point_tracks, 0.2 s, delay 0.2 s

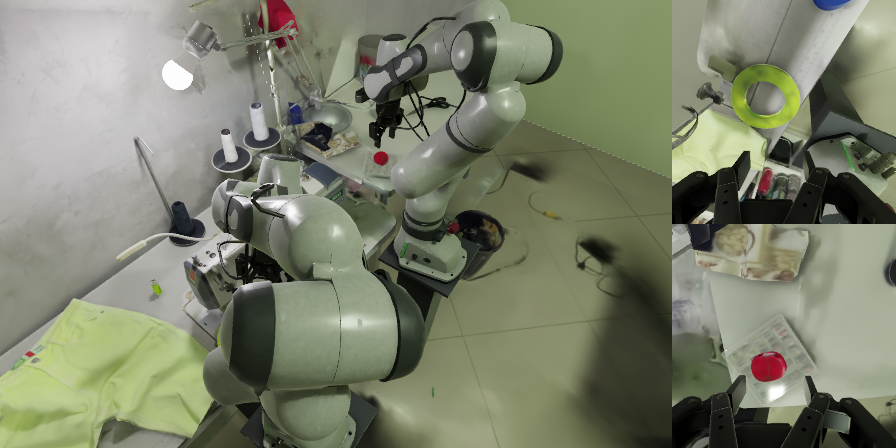R 163 -280 1436, 1 66 75, 72 -53 46, 68. L -175 171 1015, -18 87 46, 97 24 -8, 62. Camera 1064, 0 -66 -75
0: (387.5, 109.9, 1.346)
1: (375.7, 146.5, 1.416)
2: (393.2, 135.0, 1.456)
10: (267.7, 253.3, 0.960)
11: (279.0, 300.1, 1.012)
12: (246.1, 291.4, 1.018)

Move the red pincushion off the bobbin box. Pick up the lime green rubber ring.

0: (387.4, 109.9, 1.346)
1: (375.7, 146.5, 1.416)
2: (393.2, 135.0, 1.456)
10: (281.8, 264.8, 1.005)
11: (289.7, 312.9, 1.041)
12: (259.5, 301.8, 1.059)
